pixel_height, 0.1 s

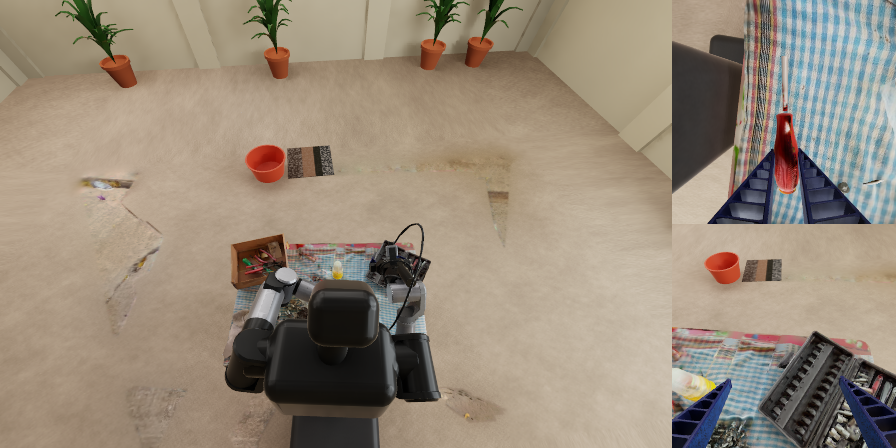R 219 1061 536, -11 57 82, 99 0 13, 103. L 6 1242 221, -23 95 -20, -19 16 97, 23. Camera 1308, 0 83 56, 100 0 0

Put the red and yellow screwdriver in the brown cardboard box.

L336341072500500500477
